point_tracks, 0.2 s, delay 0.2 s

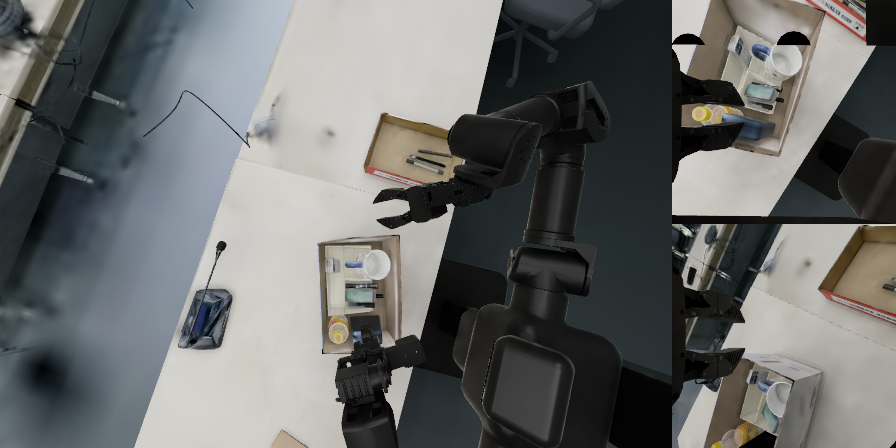R 117 -36 737, -55 8 83, 23 97 6, 41. L 89 297 755, 9 2 100, 29 96 -5, 25. Camera 1056, 1 -12 -99
0: (417.4, 203.8, 0.638)
1: (378.4, 198.9, 0.736)
2: (383.5, 221.7, 0.739)
10: (370.7, 354.7, 0.636)
11: (371.7, 343.3, 0.754)
12: (366.7, 326.8, 0.756)

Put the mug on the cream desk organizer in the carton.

0: (417.4, 203.9, 0.638)
1: (378.3, 198.8, 0.736)
2: (383.6, 222.0, 0.739)
10: (363.8, 416.2, 0.576)
11: (364.9, 392.3, 0.696)
12: (359.1, 374.4, 0.697)
